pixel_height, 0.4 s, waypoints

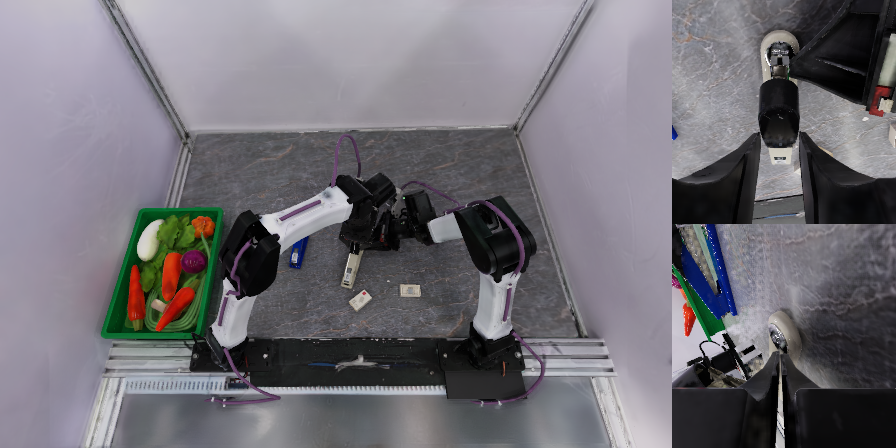R 52 944 466, -83 53 17, 53 85 -9, 0. L 26 874 437, 6 97 24, 96 1 -28, 28. Camera 963, -3 87 49, 100 3 0

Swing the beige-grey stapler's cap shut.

R367247007497502494500 L357245070495504500494
